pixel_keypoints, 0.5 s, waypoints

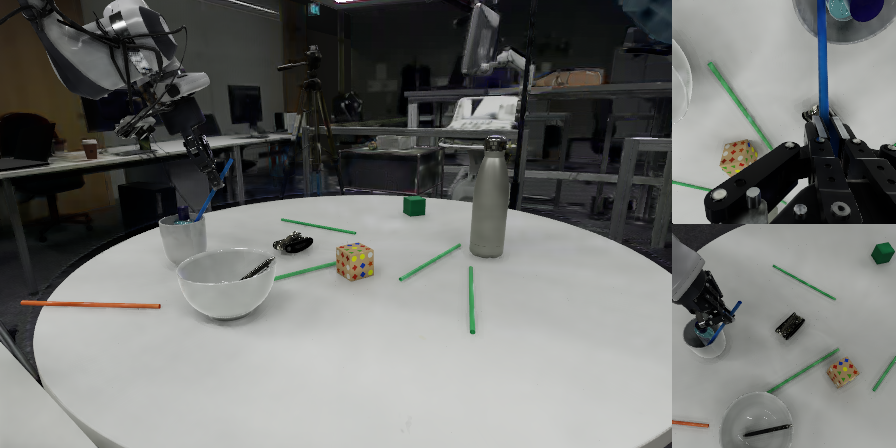R -239 -85 842, 38 87 32, -17 -28 95, 8. Camera 326, -2 -96 -28

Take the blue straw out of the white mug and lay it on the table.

R361255452388348453390348455
